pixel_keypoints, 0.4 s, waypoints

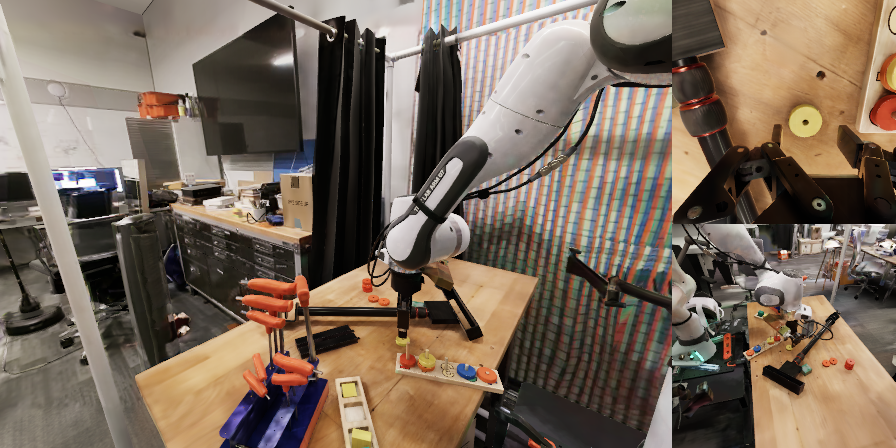R 173 267 698, 3 97 24, -27 24 -93, 50. Camera 474, -2 -97 -24

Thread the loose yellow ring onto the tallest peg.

R568607511568656515566684505
